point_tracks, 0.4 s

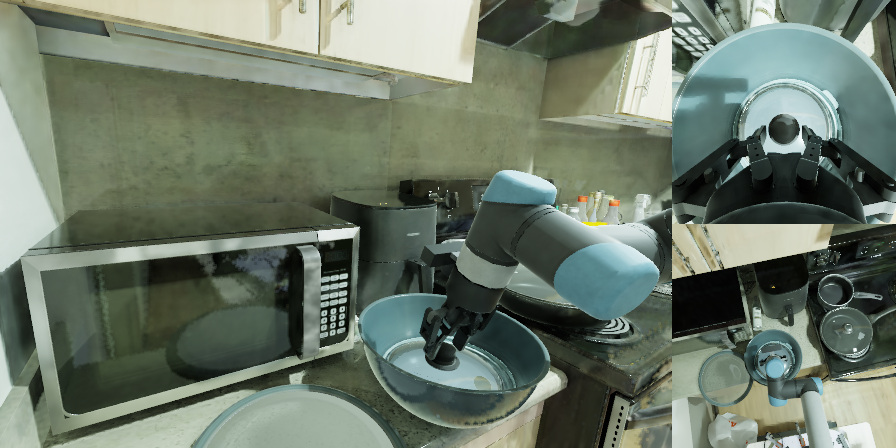R 185 205 550, -17 87 47, 90 -6 44, 56. Camera 407, 3 -98 -21
0: (472.2, 290.6, 0.493)
1: (428.6, 350.4, 0.533)
2: (462.4, 340.5, 0.566)

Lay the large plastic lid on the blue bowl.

0: (457.6, 259.7, 0.471)
1: (431.3, 330.0, 0.514)
2: (466.2, 311.2, 0.544)
